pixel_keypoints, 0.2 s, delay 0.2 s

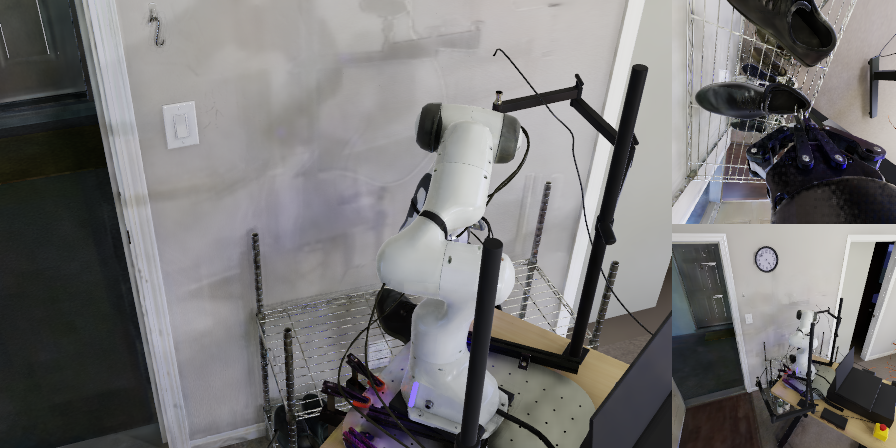R 259 212 2259, 7 86 51, 56 39 -73, 6. Camera 1397, 0 -79 -61

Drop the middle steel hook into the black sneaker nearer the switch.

R593585518592635517596640520
